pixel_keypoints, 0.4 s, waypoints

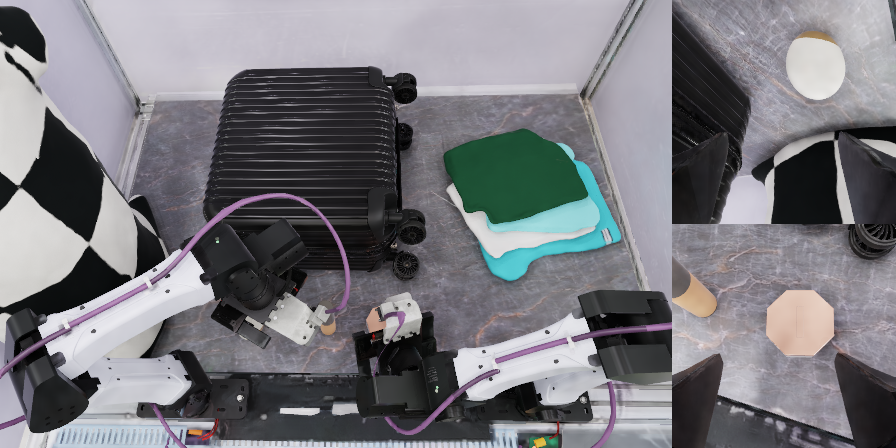R 87 205 907, -26 -47 84, 96 -24 16, 86. L -145 126 866, 9 39 92, -49 82 -30, 82. Camera 969, -4 -49 -87

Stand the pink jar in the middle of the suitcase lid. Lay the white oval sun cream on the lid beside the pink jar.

R577738505527674508583650499 L403590528393659518430586528
